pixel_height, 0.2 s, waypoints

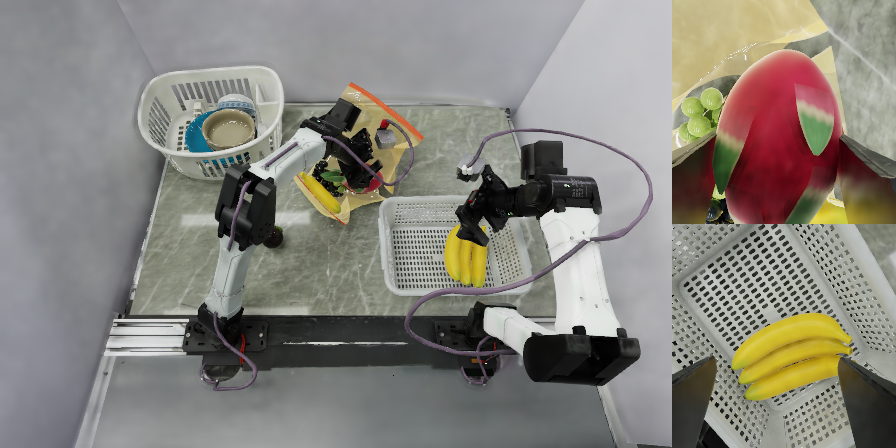R 296 699 383, -50 78 37, 56 -3 83, 85. L 78 817 586, 64 76 15, 27 -3 -96, 76. Camera 923, 1 88 47, 100 -1 0

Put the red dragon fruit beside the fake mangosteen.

R465211225504494491501 L360161172503501497459
